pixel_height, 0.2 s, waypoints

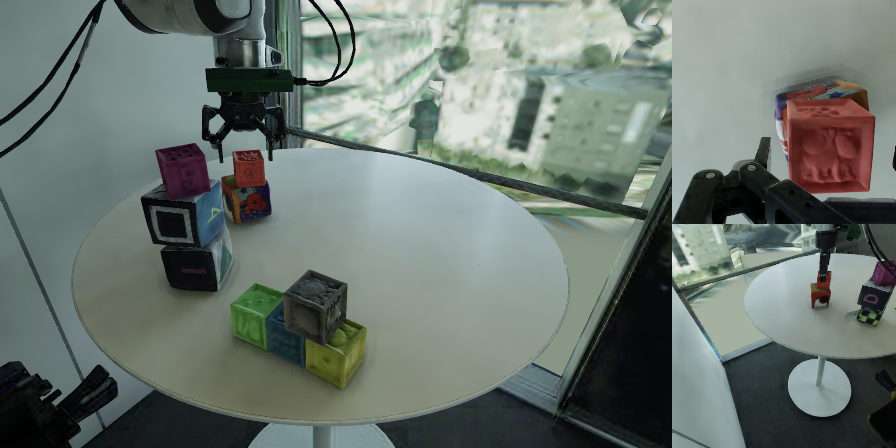R -165 268 710, -1 100 -3, -96 -2 -26, 88. Camera 389, 2 49 87, 100 -3 0

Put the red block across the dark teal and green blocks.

R248164117503498498500
